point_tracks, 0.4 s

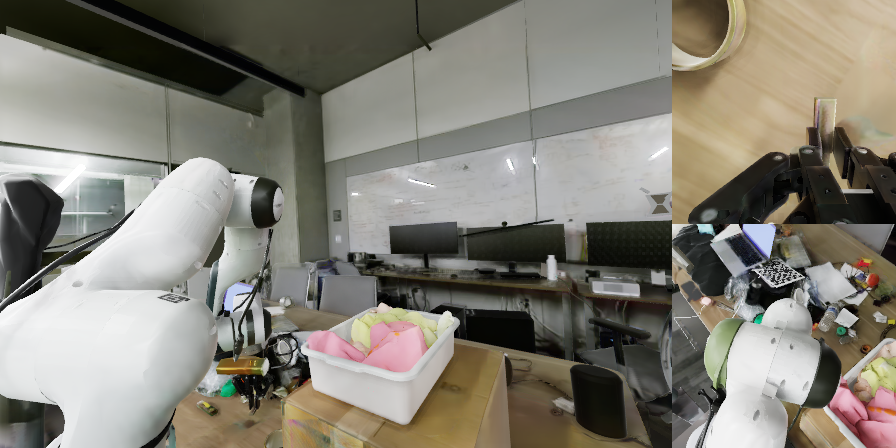R -250 555 851, 6 100 -1, -99 7 11, 14. Camera 616, -6 -100 1
0: (252.6, 364.8, 0.852)
1: (260.4, 403.8, 0.849)
2: (249.8, 403.7, 0.853)

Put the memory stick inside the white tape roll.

0: (263.2, 368.9, 0.796)
1: (268.3, 411.5, 0.790)
2: (262.4, 410.3, 0.797)
